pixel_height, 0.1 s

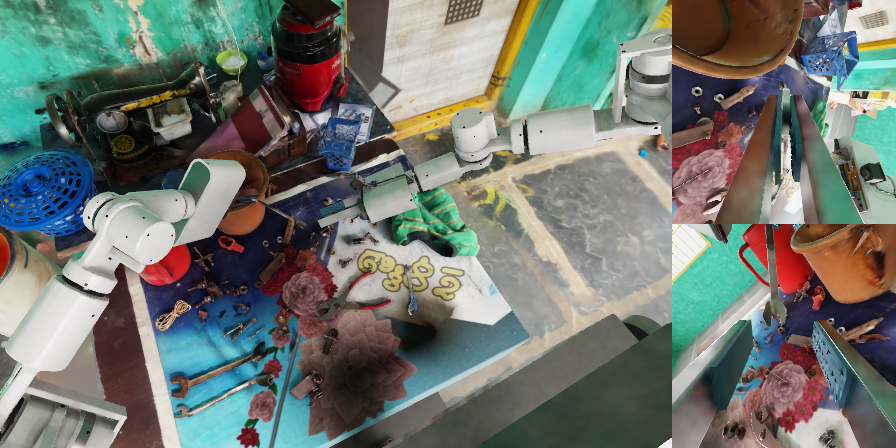R -19 731 451, -91 37 -19, 4 55 83, 41. L -168 691 471, 43 70 57, 54 -70 47, 4. Camera 893, 0 86 51, 100 0 0

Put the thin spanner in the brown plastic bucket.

R334204150510507477501 L236171246508509527496
